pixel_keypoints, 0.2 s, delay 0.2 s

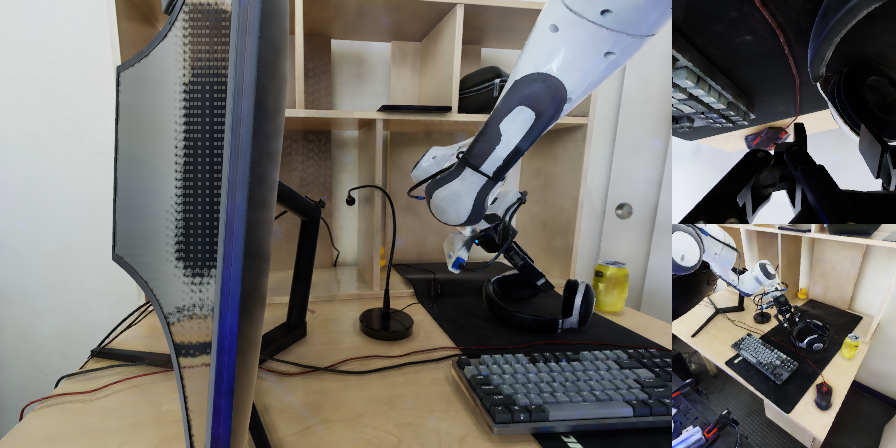R 415 115 634, 71 70 2, 25 -28 92, 44. Camera 343, 0 -99 -17

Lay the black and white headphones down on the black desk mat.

R662522504709596500698573509
